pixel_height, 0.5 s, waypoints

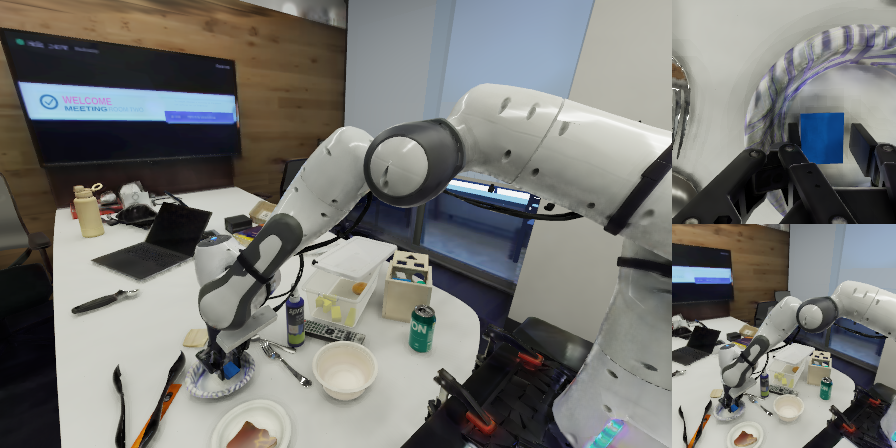R -246 588 565, 0 100 0, -60 0 -80, 42. Camera 609, 1 34 94, 100 -3 0

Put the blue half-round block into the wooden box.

R229369021500500500458
